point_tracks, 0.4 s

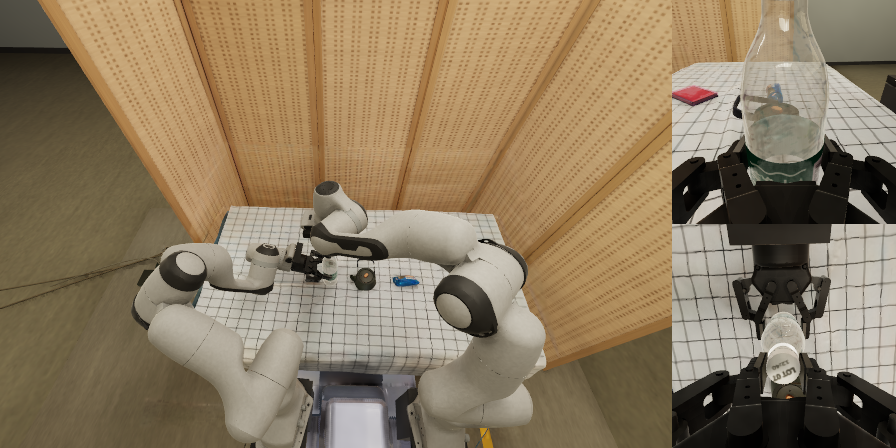R -26 100 1080, 0 62 79, 14 -78 61, 29. L -27 187 1191, 96 24 14, -10 78 -61, 57. Camera 1153, 0 -62 -79
0: (328.5, 231.4, 0.986)
1: (328.0, 256.2, 1.065)
2: (330.0, 245.4, 1.095)
10: (300.9, 263.3, 1.174)
11: (328.3, 278.1, 1.167)
12: (330.5, 261.5, 1.214)

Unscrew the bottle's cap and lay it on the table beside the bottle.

0: (328.9, 230.1, 0.978)
1: (329.2, 251.9, 1.067)
2: (329.6, 247.4, 1.079)
10: (300.9, 263.4, 1.173)
11: (328.9, 273.8, 1.179)
12: (330.0, 265.8, 1.202)
